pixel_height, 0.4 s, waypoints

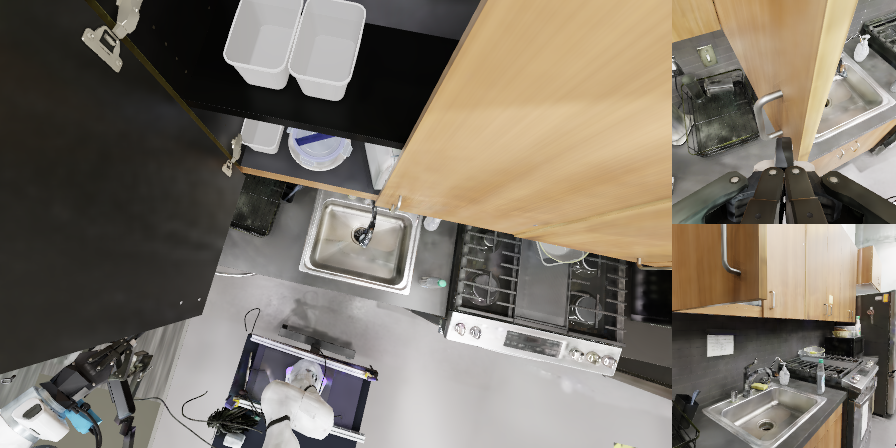R -465 690 -134, 51 59 62, 77 0 -63, 0. Camera 1379, 0 98 18, 100 0 0

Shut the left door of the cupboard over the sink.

R145317696497501502501
